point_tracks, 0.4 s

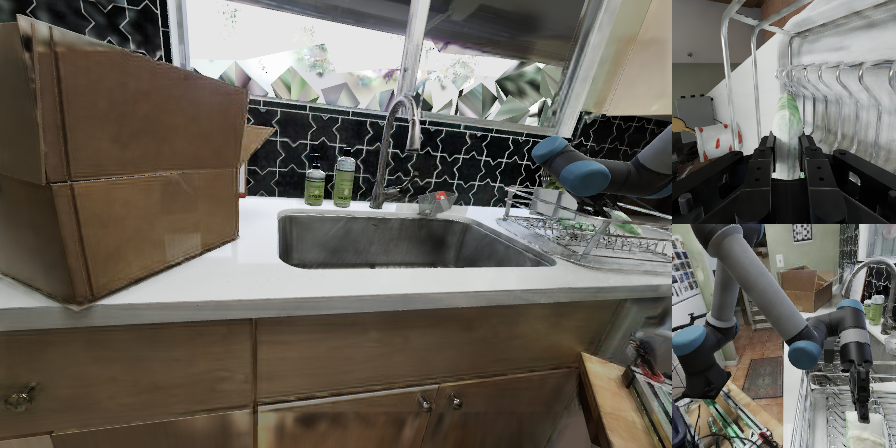R 791 -34 774, 79 58 20, -61 74 27, 18. Camera 511, 10 -94 -33
0: (585.5, 187.0, 0.749)
1: (616.5, 207.2, 0.769)
2: (604.9, 217.1, 0.779)

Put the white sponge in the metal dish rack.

0: (584.3, 192.6, 0.754)
1: (612.4, 215.0, 0.776)
2: (606.3, 220.2, 0.781)
